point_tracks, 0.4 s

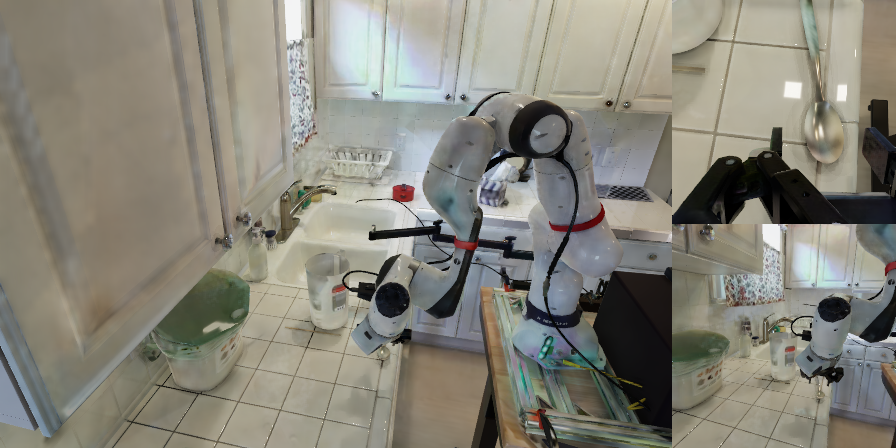R 125 321 1111, 3 49 87, 99 8 -9, 62. Camera 856, 0 -90 -44
0: (384.5, 328.9, 1.006)
1: (366.5, 338.9, 1.114)
2: (396.5, 342.1, 1.107)

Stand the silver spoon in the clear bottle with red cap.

0: (386.0, 334.5, 1.022)
1: (368.0, 341.1, 1.133)
2: (397.3, 343.2, 1.128)
